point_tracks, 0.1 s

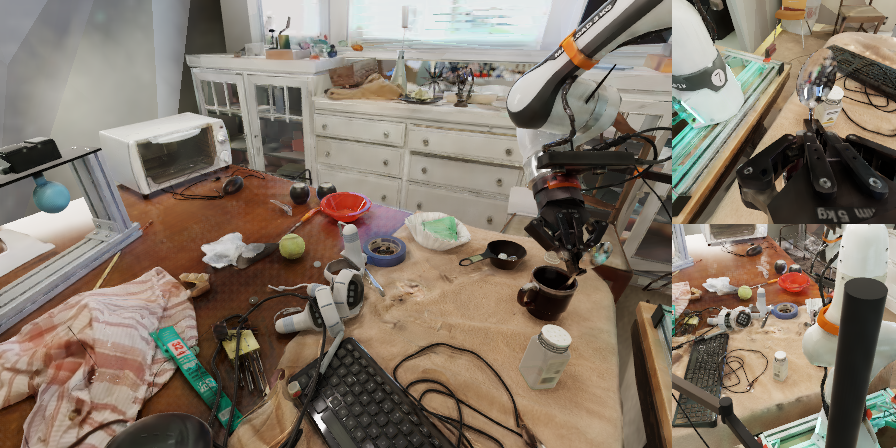R 401 72 559, -5 89 -45, -99 0 11, 8. Camera 506, -1 -86 -52
0: (558.9, 205.0, 0.613)
1: (585.4, 267.6, 0.558)
2: (567.6, 267.3, 0.561)

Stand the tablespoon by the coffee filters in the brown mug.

0: (556.3, 207.7, 0.626)
1: (577.6, 269.3, 0.573)
2: (564.9, 268.8, 0.575)
